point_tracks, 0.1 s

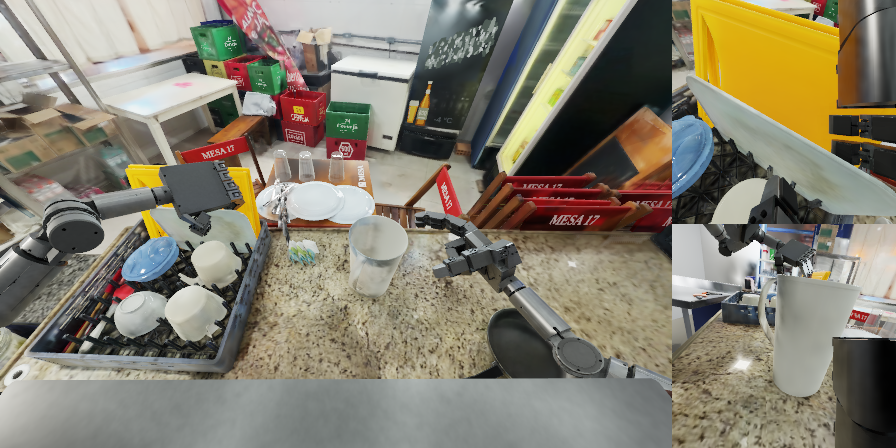R 249 89 583, -94 33 11, -9 6 -99, 162, tips -101 4 163, -215 -173 118, -194 -199 119, -51 -80 42, -35 -101 41. L -374 -29 690, -52 36 77, 22 -82 53, 64, tips -107 48 147, -131 114 146, -109 133 147, -47 84 40, -28 103 41. Base. Camera 725, 1 -68 -73
0: (480.7, 244.0, 0.570)
1: (423.2, 252.5, 0.674)
2: (447.3, 267.9, 0.493)
3: (-0.101, 0.004, 0.163)
4: (-0.215, -0.173, 0.118)
5: (-0.194, -0.199, 0.119)
6: (-0.051, -0.080, 0.042)
7: (-0.035, -0.101, 0.041)
10: (216.8, 196.4, 0.597)
11: (218.8, 203.6, 0.712)
12: (204.7, 225.7, 0.668)
13: (-0.107, 0.048, 0.147)
14: (-0.131, 0.114, 0.146)
15: (-0.109, 0.133, 0.147)
16: (-0.047, 0.084, 0.040)
17: (-0.028, 0.103, 0.041)
base: (0.000, 0.000, 0.000)

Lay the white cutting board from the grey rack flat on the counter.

0: (480.8, 244.1, 0.570)
1: (423.3, 252.5, 0.674)
2: (447.3, 268.0, 0.493)
3: (-0.101, 0.003, 0.163)
4: (-0.215, -0.173, 0.119)
5: (-0.194, -0.198, 0.119)
10: (211.5, 196.2, 0.598)
11: (215.4, 204.2, 0.713)
12: (201.9, 226.1, 0.670)
13: (-0.107, 0.049, 0.147)
